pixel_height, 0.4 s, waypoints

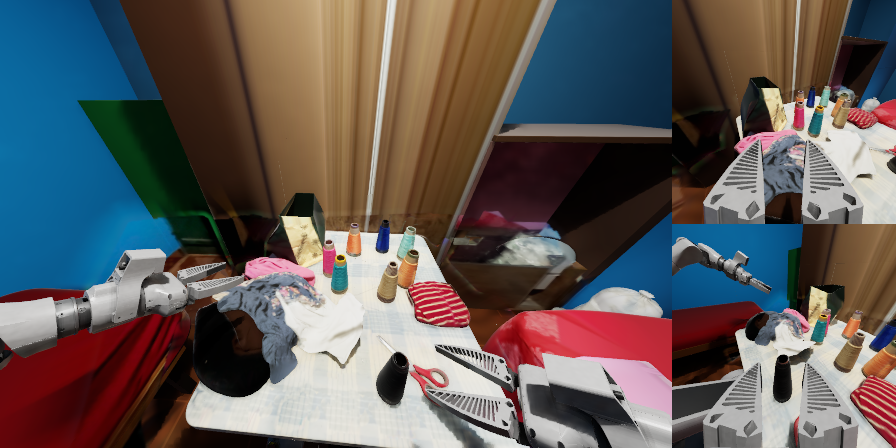R 197 436 142, -71 52 47, 55 0 83, 76. L -293 399 353, 49 46 74, 83 0 -55, 76. Base. Camera 658, 0 56 83, 100 0 0

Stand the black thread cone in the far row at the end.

R402365169499500502501 L229273259500500500501 B500500500
